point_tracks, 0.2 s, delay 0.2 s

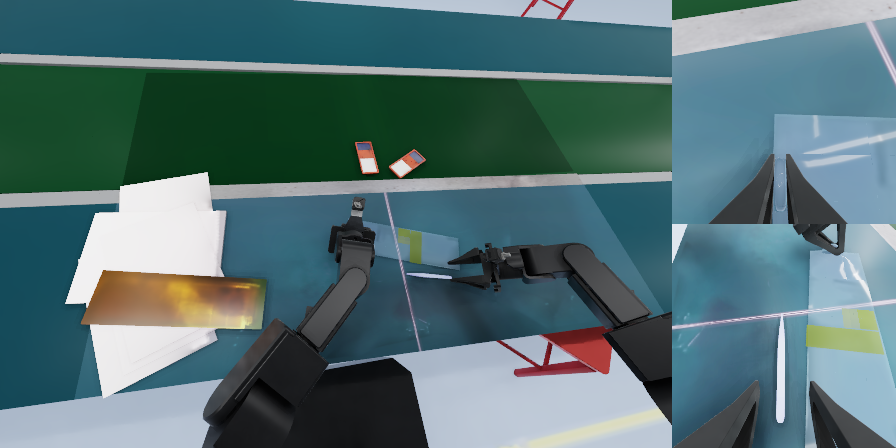R 289 115 652, -87 18 46, 4 -90 43, 40. L 35 20 700, -1 -25 97, 99 14 5, 8. Camera 647, 12 -43 -90
0: (511.9, 266.0, 0.597)
1: (456.1, 283.4, 0.640)
2: (452.5, 259.6, 0.665)
10: (352.7, 246.9, 0.584)
11: (354.7, 232.4, 0.701)
12: (344.1, 230.8, 0.699)

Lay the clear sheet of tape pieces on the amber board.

0: (511.8, 266.0, 0.597)
1: (456.1, 283.6, 0.640)
2: (452.5, 259.5, 0.665)
10: (348.9, 239.8, 0.544)
11: (350.1, 225.3, 0.661)
12: (342.2, 224.0, 0.660)
